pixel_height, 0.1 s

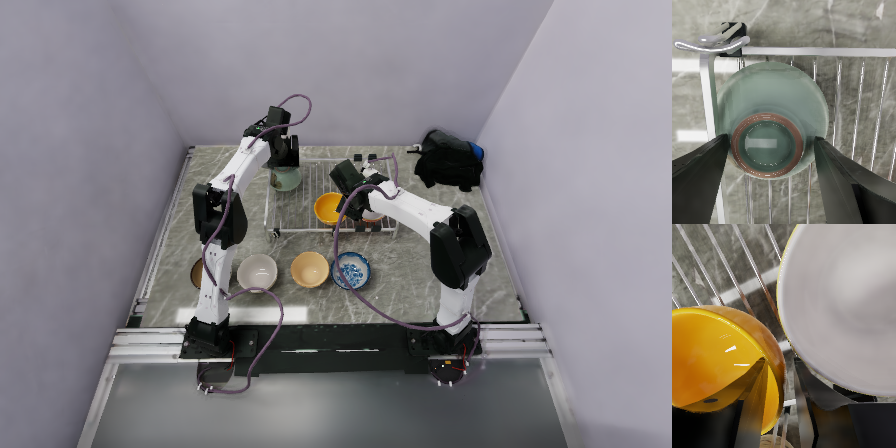R 51 760 495, 0 85 52, 91 22 -36, 23. L -166 744 671, -2 82 57, 100 0 3, 70. Camera 855, 2 86 51, 100 -2 0

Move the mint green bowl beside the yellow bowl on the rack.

R348213094499500499501 L282165112502500499501
